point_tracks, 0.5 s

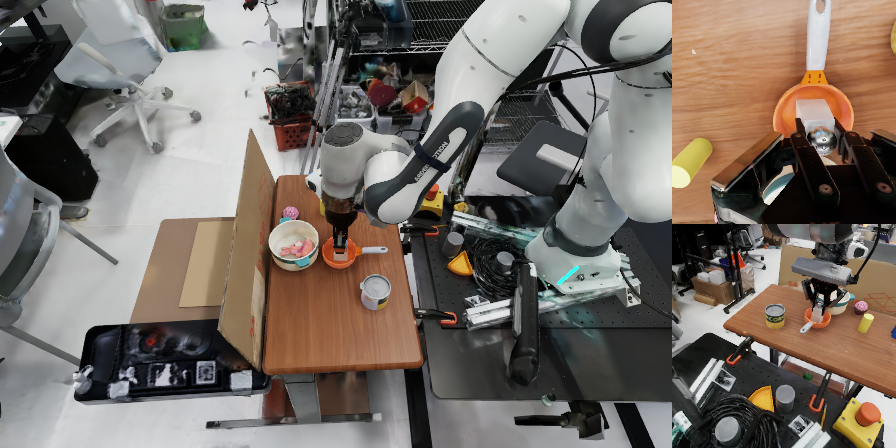R 11 52 948, -1 62 78, -5 78 -62, 30. Camera 824, 0 -63 -78
0: (341.3, 213.7, 0.854)
1: (340.7, 236.7, 0.964)
2: (339.8, 252.9, 0.933)

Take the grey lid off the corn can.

0: (345.1, 203.1, 0.813)
1: (344.6, 219.1, 0.940)
2: (343.3, 255.4, 0.873)
